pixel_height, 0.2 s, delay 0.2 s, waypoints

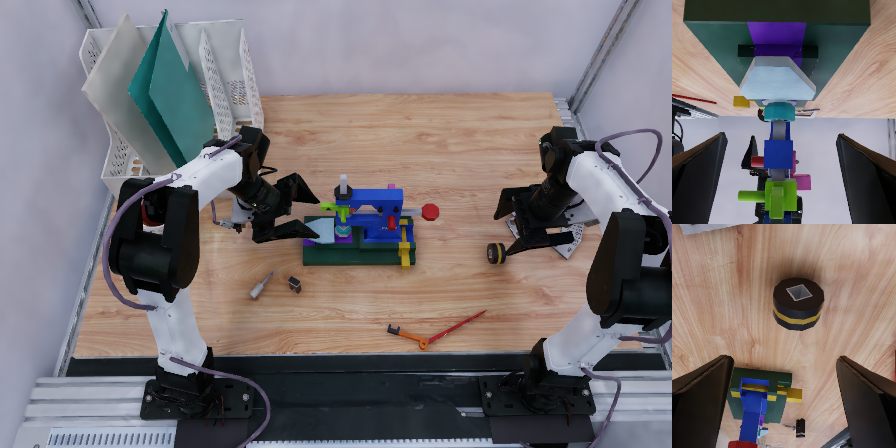R 335 827 497, -4 100 7, 12 7 -99, 75. L -60 826 532, 53 85 -1, 0 2 100, 76. Camera 920, -1 85 53, 100 1 0

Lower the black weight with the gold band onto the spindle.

R507241072491507497500 L310220092499500500499
